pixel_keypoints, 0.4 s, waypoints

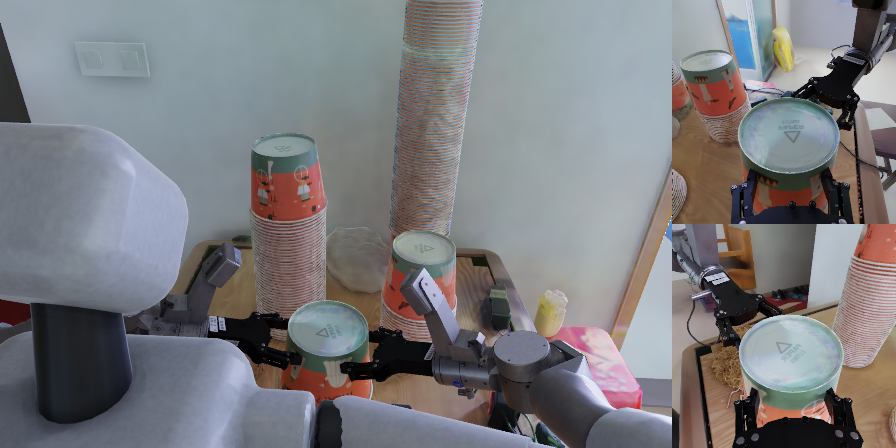R 33 200 775, -81 6 58, 51 -43 75, 70. L -70 186 784, 90 20 38, 25 49 -84, 70. Camera 810, 1 -87 -50

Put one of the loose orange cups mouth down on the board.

R583759516502773514528716514 L381719517459764516450702515
